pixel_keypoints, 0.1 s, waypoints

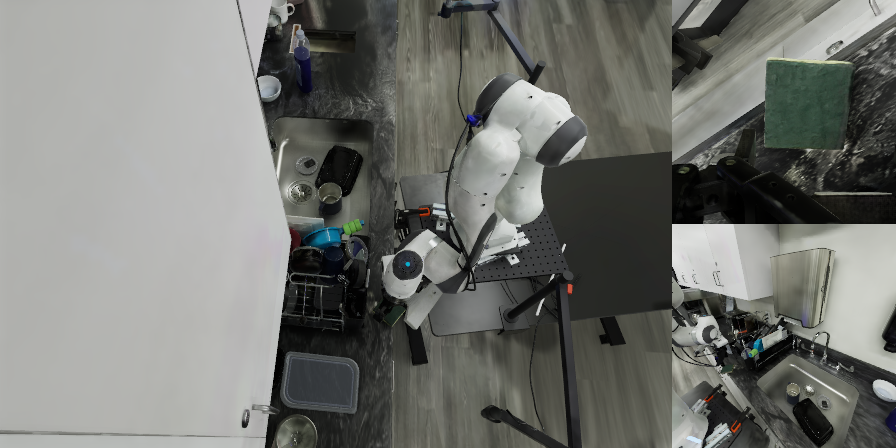R 162 244 1294, -1 44 90, -63 69 -34, 88. Camera 1489, 0 -45 -89

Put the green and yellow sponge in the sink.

R560606521566602518545642521
